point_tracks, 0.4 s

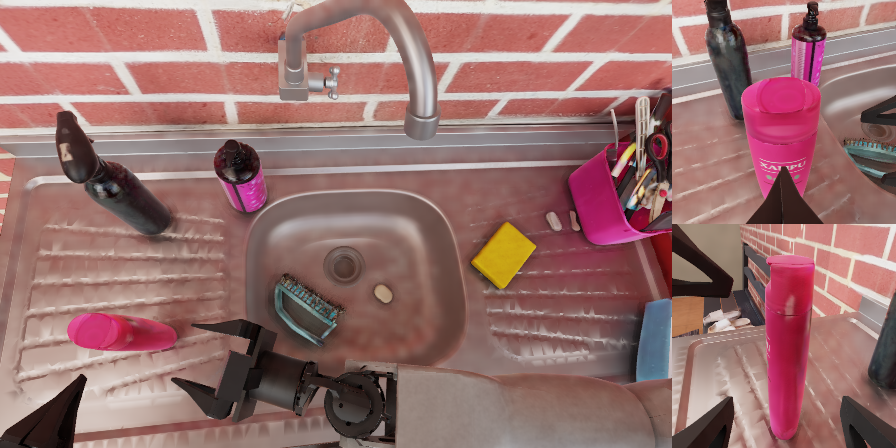R -180 162 466, -97 -21 15, 25 -91 33, 63. L -281 177 406, 20 -72 66, 96 28 1, 0. Camera 662, 10 -31 -94
0: (283.0, 380.4, 0.449)
1: (179.2, 389.0, 0.453)
2: (204.2, 321.0, 0.480)
10: (-13.1, 525.9, 0.326)
11: (86.3, 389.4, 0.406)
12: (68.5, 384.4, 0.405)

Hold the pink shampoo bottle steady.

0: (271.2, 376.6, 0.448)
1: (167.7, 384.6, 0.453)
2: (193.8, 316.3, 0.480)
10: (-12.9, 525.0, 0.326)
11: (85.9, 388.3, 0.405)
12: (68.1, 383.4, 0.405)
